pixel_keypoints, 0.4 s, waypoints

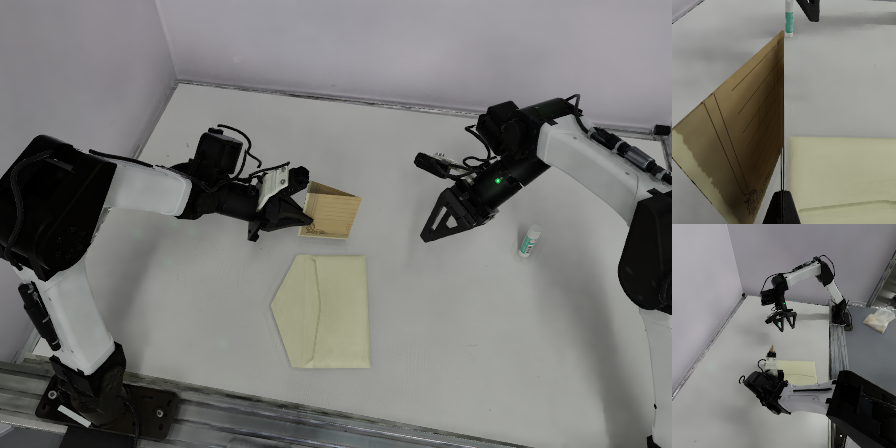R 159 12 870, -71 61 36, -41 6 -91, 91. L -53 -8 945, 89 24 40, 3 82 -57, 1. Camera 863, 0 -59 -80

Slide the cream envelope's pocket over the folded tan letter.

R638443509609519519571527539 L373436508438482497439471494
